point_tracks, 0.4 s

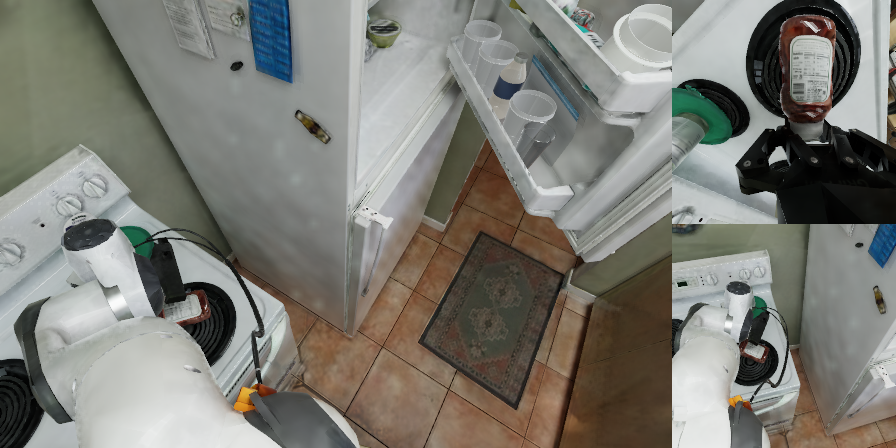R -432 224 773, -18 62 77, 46 74 -49, 53. Camera 878, 0 -55 -84
0: (131.0, 299.1, 0.681)
1: (142.7, 308.9, 0.791)
2: (148.7, 337.3, 0.755)

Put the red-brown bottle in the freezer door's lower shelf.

0: (152.1, 280.1, 0.623)
1: (159.1, 290.6, 0.729)
2: (158.2, 306.1, 0.714)
